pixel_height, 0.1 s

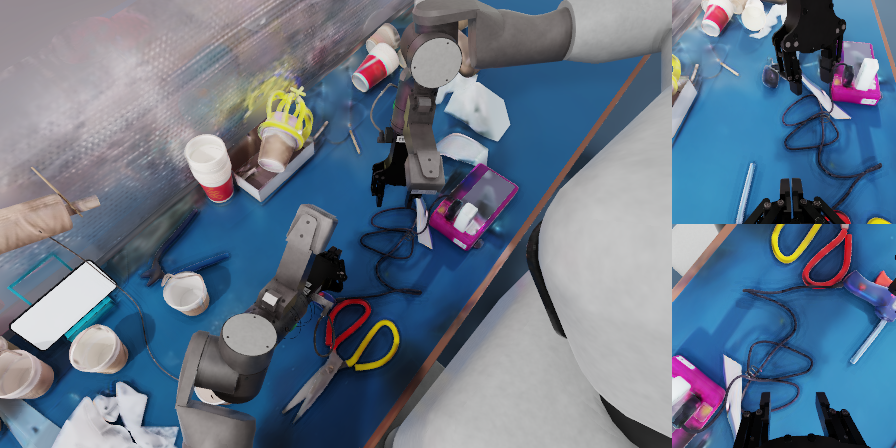R 106 632 403, -7 95 -30, -100 -7 2, 43. L 3 629 297, 43 53 73, 86 0 -51, 2. Camera 765, 1 87 49, 100 -1 0

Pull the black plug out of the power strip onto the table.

R415195128508471501499 L367239123502509498499
